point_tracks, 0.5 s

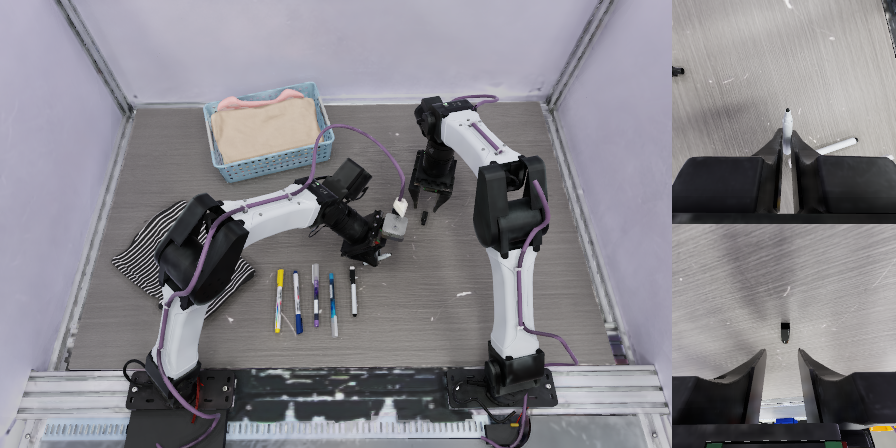R 206 -47 1053, 2 49 87, 97 21 -14, 39. L 85 73 977, 71 54 44, -26 79 -55, 8. Camera 949, -2 -49 -87
0: (435.0, 172.0, 0.949)
1: (413.7, 200.6, 1.058)
2: (439.3, 205.8, 1.049)
10: (335.6, 228.2, 0.924)
11: (374.8, 264.4, 0.969)
12: (377.7, 253.3, 0.984)

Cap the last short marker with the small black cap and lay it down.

0: (435.1, 172.3, 0.949)
1: (413.6, 200.8, 1.058)
2: (439.4, 206.1, 1.049)
10: (329.7, 232.6, 0.913)
11: (368.3, 275.1, 0.942)
12: (368.2, 269.6, 0.960)
